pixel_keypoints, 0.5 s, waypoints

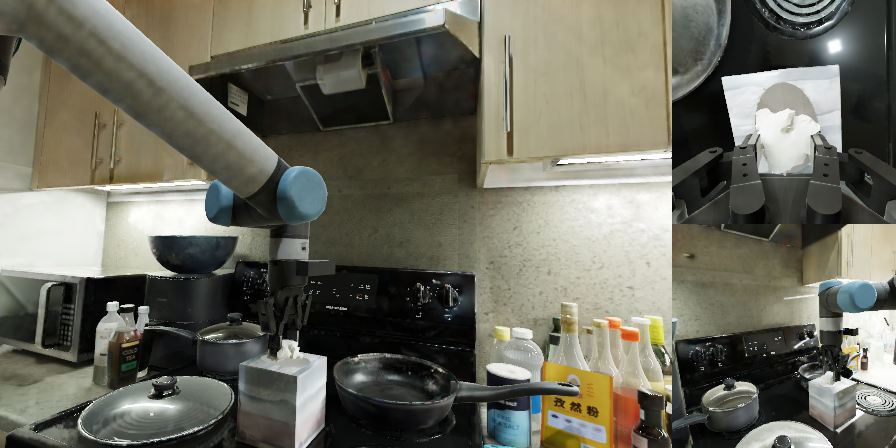R -95 222 606, -3 100 -8, -50 -9 -86, 39. Camera 320, 3 -100 8

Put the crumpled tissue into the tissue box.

R452582500464670520433687477
